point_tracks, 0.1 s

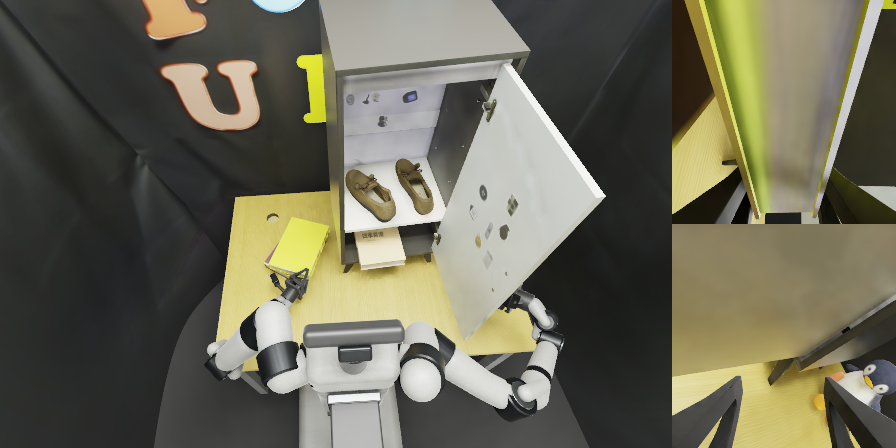R 490 199 1169, -77 -32 55, 30 -94 -14, 53. L -115 193 1413, 54 -69 48, -2 -58 -82, 35. Camera 1364, -3 -56 -83
0: (526.3, 301.7, 1.103)
1: (483.1, 295.7, 1.174)
2: (491.0, 275.0, 1.164)
10: (288.2, 297.3, 1.356)
11: (306.0, 269.8, 1.391)
12: (307.2, 276.3, 1.436)

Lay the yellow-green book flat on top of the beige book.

0: (526.2, 301.7, 1.103)
1: (483.0, 295.9, 1.174)
2: (491.0, 274.9, 1.164)
10: (288.2, 295.9, 1.356)
11: (306.3, 270.3, 1.403)
12: (306.8, 272.6, 1.420)
